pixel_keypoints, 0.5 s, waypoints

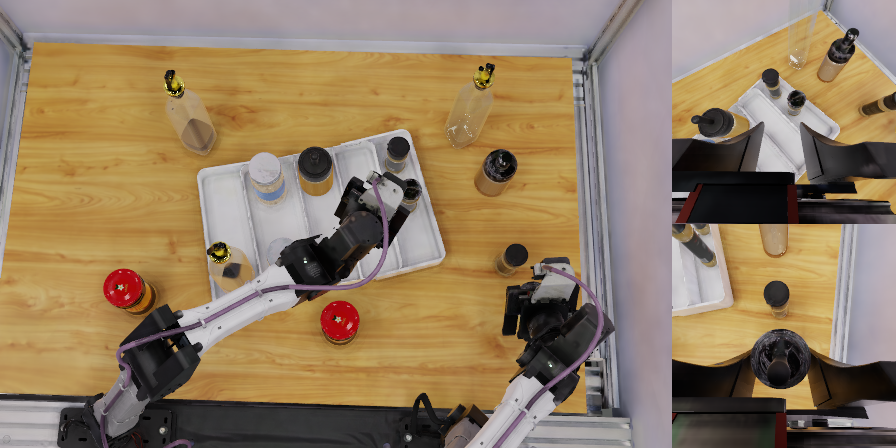R 334 134 1357, -3 -57 82, 100 -5 1, 66. L 76 -37 1358, 46 -63 62, 84 53 -9, 57. Camera 1465, 0 -25 -97

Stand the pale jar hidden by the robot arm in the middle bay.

R635616456585554452626532455 L401475409457410408411378409
